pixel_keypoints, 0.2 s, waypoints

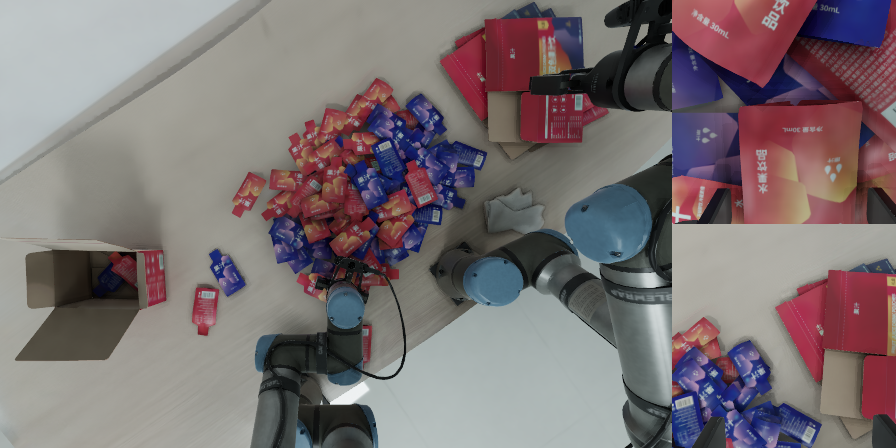R 384 -251 574, -6 -40 91, 99 -13 1, 88. L 16 178 961, 0 2 100, 96 29 -1, 83. Camera 999, 0 -5 -100

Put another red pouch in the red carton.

R776285500687291500750279500 L506602503520597502491584502
